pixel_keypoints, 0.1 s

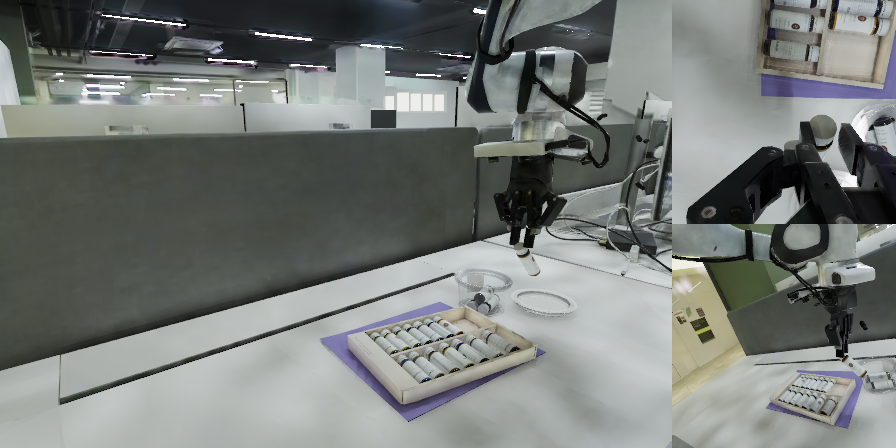R 353 31 741, -12 99 5, -50 -11 86, 20. Camera 404, -2 -97 -23

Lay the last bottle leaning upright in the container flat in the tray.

R700435455715532467707530448
